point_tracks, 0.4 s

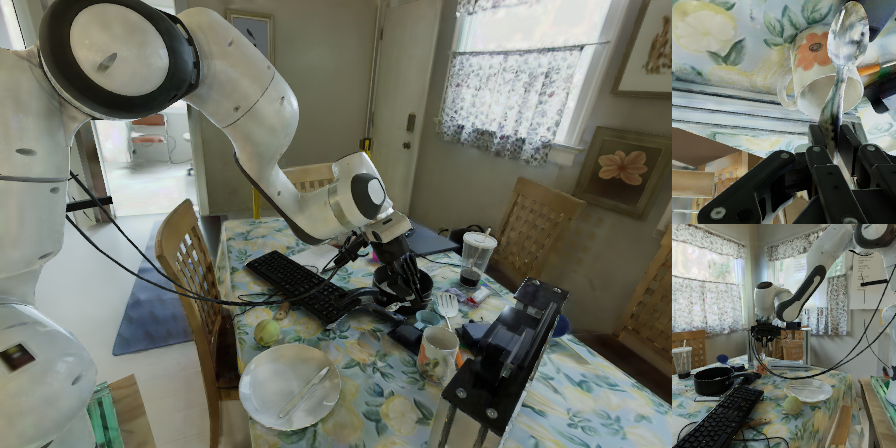R 179 167 727, 45 88 16, 45 -38 81, 18. Camera 635, 6 -91 -40
0: (393.5, 252.7, 0.708)
1: (414.0, 304.1, 0.712)
2: (418.3, 294.5, 0.743)

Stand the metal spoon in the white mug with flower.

0: (408.7, 259.9, 0.708)
1: (444.1, 301.9, 0.711)
2: (444.4, 296.5, 0.728)
